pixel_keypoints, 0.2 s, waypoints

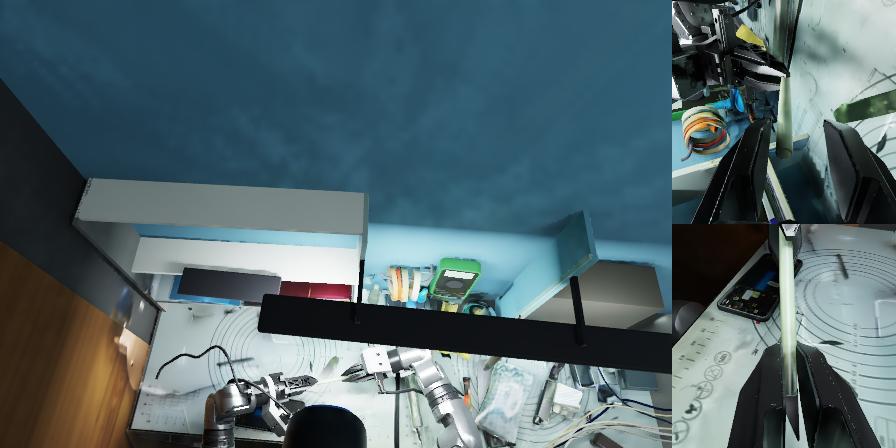R 23 338 1020, -91 36 18, -25 -85 46, 7. L -57 342 989, 86 1 51, -44 53 73, 32. Camera 1137, 1 -47 -88

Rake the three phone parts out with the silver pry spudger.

R561703500512735502510722499 L421753499470743496479734500
